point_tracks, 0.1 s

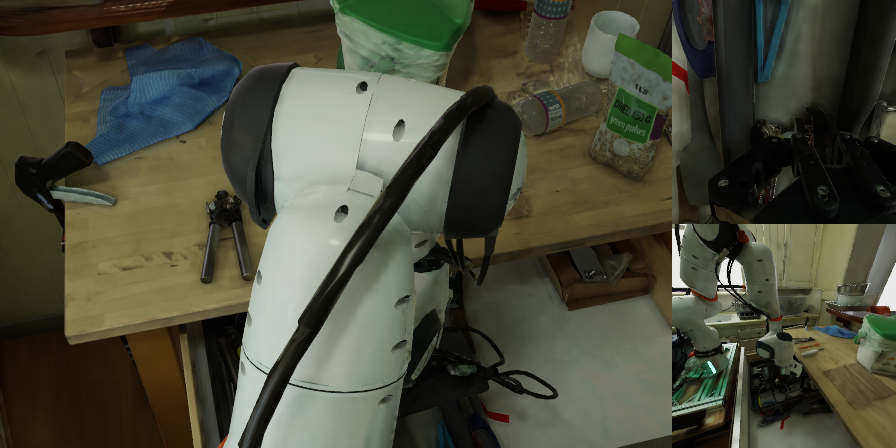R 93 263 1152, 0 67 74, -95 22 -20, 24. Camera 860, 0 -67 -74
0: (404.0, 357.3, 1.063)
1: (412.8, 397.2, 1.157)
2: (384.8, 405.2, 1.148)

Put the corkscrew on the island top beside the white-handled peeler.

0: (406.8, 342.6, 1.028)
1: (407.7, 387.8, 1.119)
2: (394.7, 391.4, 1.115)
